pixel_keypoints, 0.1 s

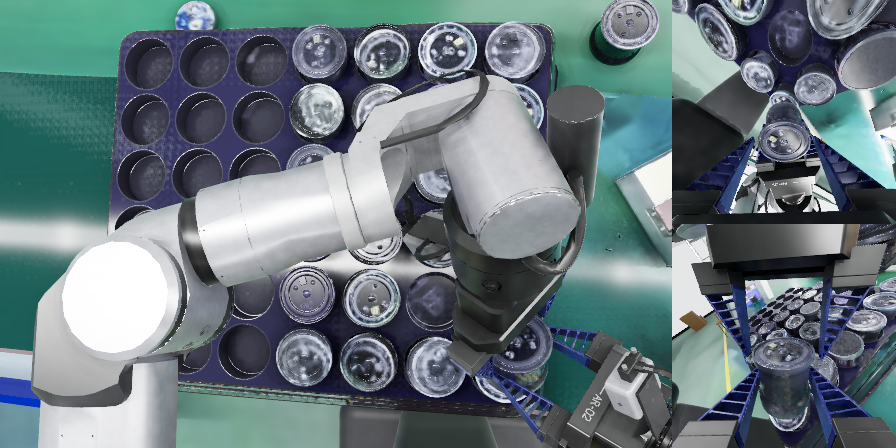R 192 137 659, -76 -43 48, 62 -71 34, 63. L 184 120 633, 23 56 79, 70 -66 26, 87. Camera 901, -16 -7 -98

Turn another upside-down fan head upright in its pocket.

R785786500659727503693653496 L675592509708618508642733507
